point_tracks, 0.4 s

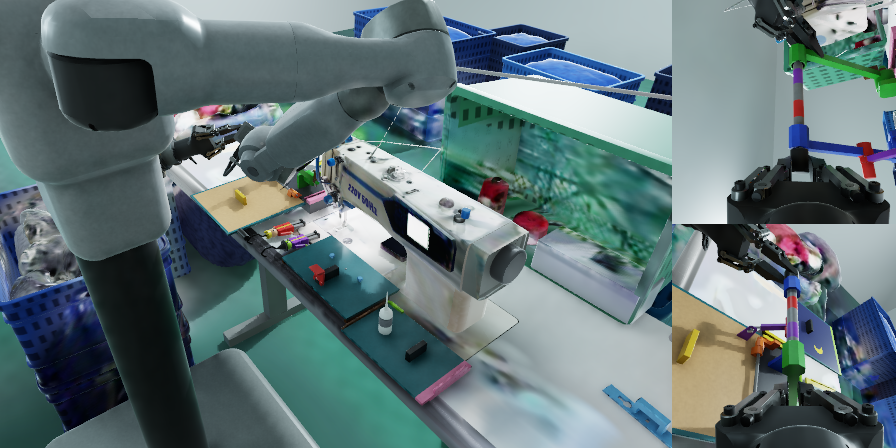R -128 -155 1194, -3 -9 100, 56 -82 -6, 12. L -242 -237 1273, 95 -29 -9, 27 65 71, 20. Camera 711, 0 -82 -58
0: (277.6, 156.3, 1.074)
1: (278.3, 164.1, 1.195)
2: (285.8, 152.9, 1.193)
10: (196.2, 144.8, 1.285)
11: (243.3, 136.4, 1.288)
12: (236.9, 124.0, 1.259)

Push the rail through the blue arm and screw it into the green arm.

0: (278.1, 155.8, 1.074)
1: (277.4, 165.9, 1.194)
2: (287.5, 150.9, 1.192)
10: (196.9, 145.0, 1.286)
11: (245.2, 139.0, 1.293)
12: (236.3, 121.9, 1.254)
